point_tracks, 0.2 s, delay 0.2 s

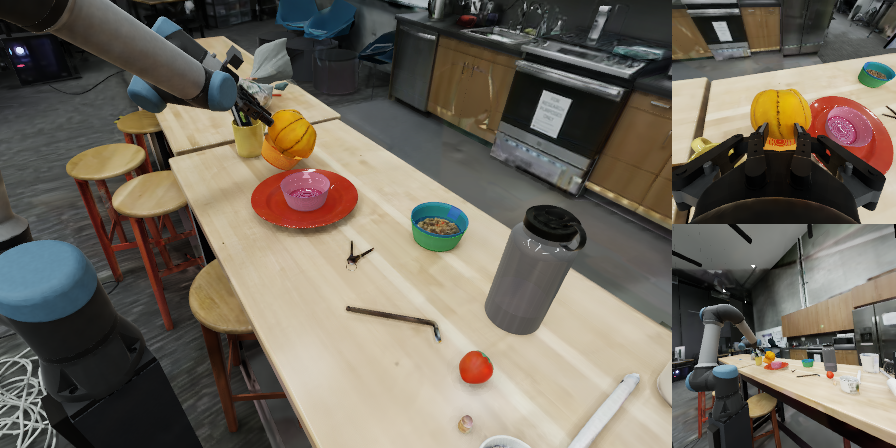R -182 -278 959, 68 45 58, 27 59 -76, 40. Camera 522, 0 -79 -61
0: (226.2, 85.8, 0.889)
1: (264.3, 112.5, 0.982)
2: (267.2, 120.9, 0.936)

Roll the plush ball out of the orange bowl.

0: (241.0, 80.7, 0.889)
1: (277.8, 107.8, 0.982)
2: (281.4, 116.0, 0.936)
